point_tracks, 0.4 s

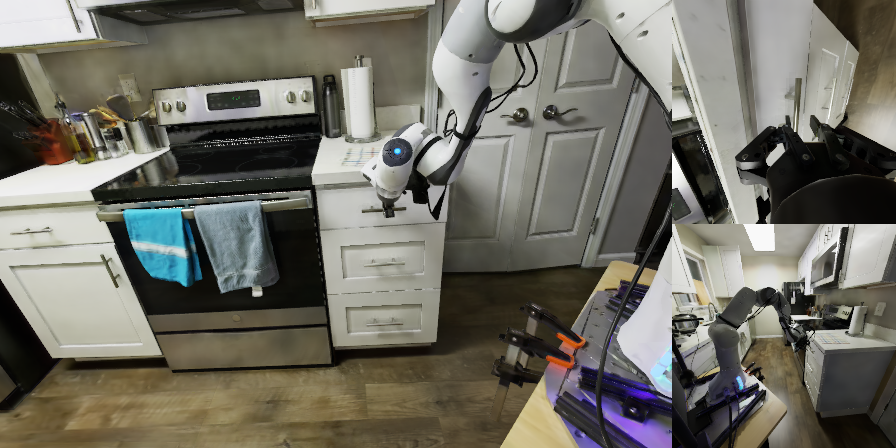R 165 -58 1069, 8 32 95, 4 95 -32, 39. Camera 321, -7 -89 -44
0: (388.9, 191.5, 0.955)
1: (385.3, 198.3, 1.078)
2: (386.9, 214.9, 1.059)

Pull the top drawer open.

0: (387.2, 195.8, 0.992)
1: (383.7, 202.1, 1.115)
2: (385.2, 218.2, 1.096)
